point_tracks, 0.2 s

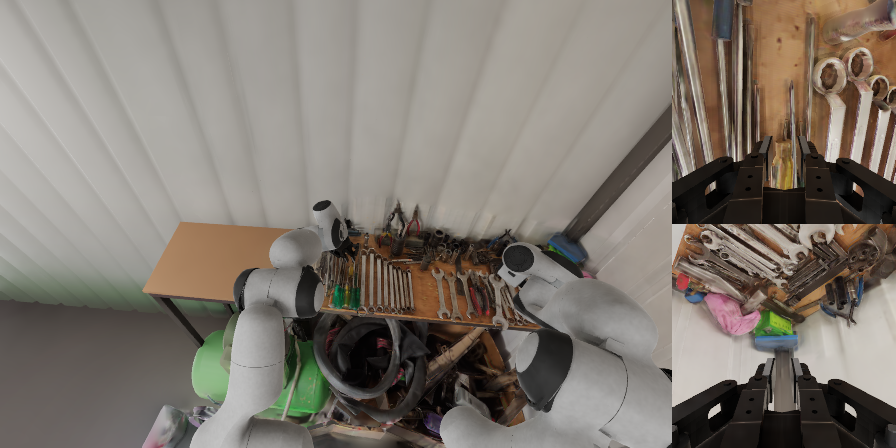R 660 118 1038, 62 10 78, -58 -62 53, 15. L 58 147 1336, 33 65 68, 94 -14 -32, 22. Camera 1146, 1 -66 -75
0: (529.2, 259.1, 0.944)
1: (538.8, 263.0, 1.029)
2: (529.2, 255.9, 1.047)
10: (340.5, 241.0, 1.255)
11: (354.2, 257.7, 1.330)
12: (344.9, 258.7, 1.343)

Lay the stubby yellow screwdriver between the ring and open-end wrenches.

0: (528.3, 258.9, 0.947)
1: (537.9, 262.8, 1.032)
2: (528.3, 255.8, 1.051)
10: (340.5, 241.0, 1.255)
11: (354.2, 257.6, 1.330)
12: (344.9, 258.7, 1.343)
